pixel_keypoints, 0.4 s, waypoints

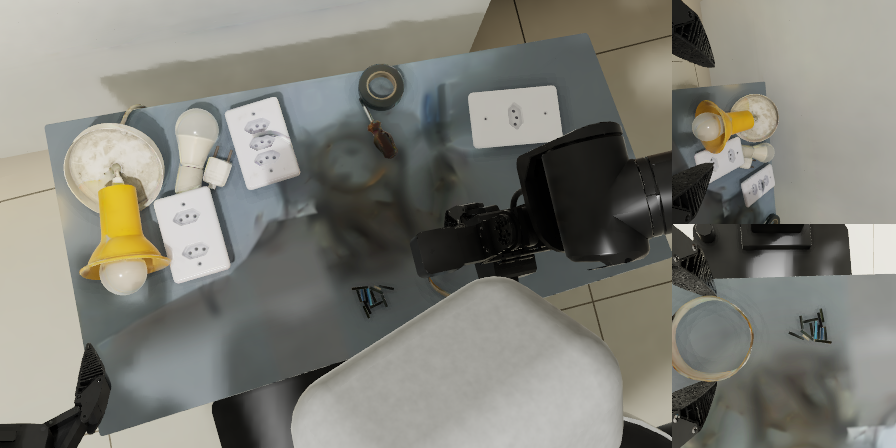R 160 58 1111, -24 23 94, -23 -96 17, 81. L -305 122 879, -1 -72 69, 100 -3 -2, 92. Camera 1141, 0 -18 -98

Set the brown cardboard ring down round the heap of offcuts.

R599564498575639499559537497
